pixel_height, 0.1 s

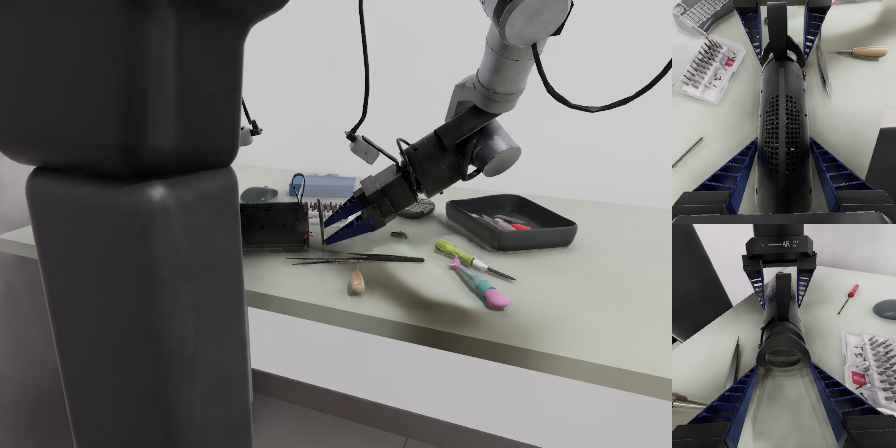R -11 276 786, -87 49 -6, -8 -2 100, 73. L -150 272 774, 61 79 6, 9 1 -100, 73. Camera 300, 0 32 95, 100 0 0

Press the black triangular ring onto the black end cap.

R323232022500500500459 L242230028500500500460
